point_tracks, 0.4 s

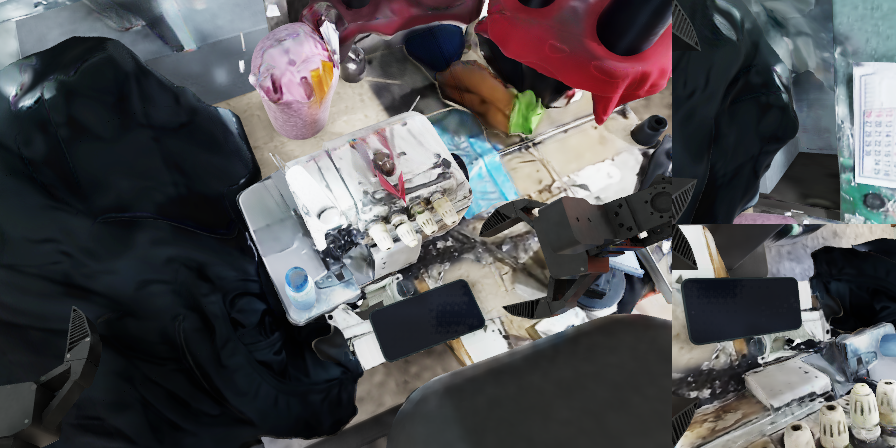R 204 67 629, -58 38 72, -19 -92 33, 94. L -329 90 513, -14 -80 58, 99 -12 7, 94. Camera 698, 0 -36 -93
0: (571.9, 242.8, 0.542)
1: (500.7, 316.2, 0.610)
2: (475.2, 234.3, 0.648)
10: (5.8, 420.5, 0.443)
11: (89.3, 299.3, 0.517)
12: (-19.1, 313.1, 0.509)

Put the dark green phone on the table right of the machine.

0: (517.5, 275.4, 0.588)
1: (461.1, 348.0, 0.645)
2: (429.1, 271.6, 0.684)
